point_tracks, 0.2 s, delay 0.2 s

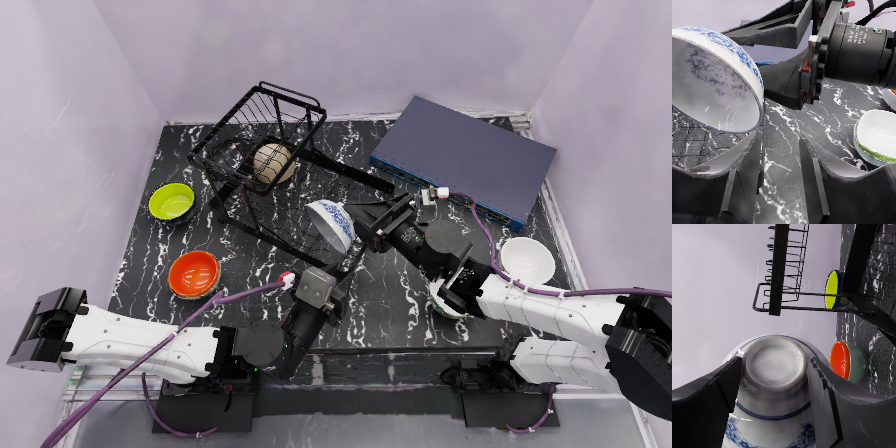R 33 -20 710, -64 -64 43, 12 47 88, 49. L 10 82 644, 51 -77 38, 86 41 -30, 30. Camera 850, -2 -51 -86
0: (398.2, 255.5, 0.659)
1: (351.9, 203.9, 0.680)
2: (354.6, 221.9, 0.741)
10: (304.3, 332.7, 0.598)
11: (354.2, 277.8, 0.636)
12: (329.4, 264.8, 0.651)

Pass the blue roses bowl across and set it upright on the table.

0: (398.4, 254.6, 0.657)
1: (352.3, 204.6, 0.681)
2: (353.6, 217.5, 0.726)
10: (304.4, 332.7, 0.598)
11: (354.3, 277.8, 0.636)
12: (329.2, 264.8, 0.651)
